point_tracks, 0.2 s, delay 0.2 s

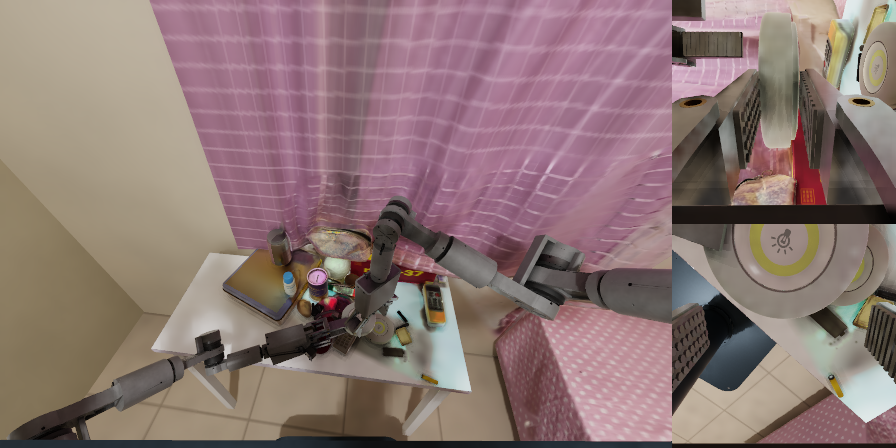R 87 251 692, 0 73 68, 78 -42 46, 79. L 19 273 727, 95 -22 24, 0 74 67, 20. Base. Camera 825, 0 -73 -68
0: (375.0, 296.6, 0.611)
1: (355.7, 334.4, 0.670)
2: (383.8, 311.5, 0.715)
10: (299.3, 340.3, 0.698)
11: (343.1, 329.7, 0.740)
12: (343.4, 322.4, 0.713)
base: (0.000, 0.000, 0.000)

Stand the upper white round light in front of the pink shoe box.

0: (375.6, 303.0, 0.623)
1: (357.3, 340.8, 0.680)
2: (383.7, 315.8, 0.729)
10: (299.3, 340.4, 0.698)
11: (343.2, 328.0, 0.733)
12: (343.4, 324.3, 0.720)
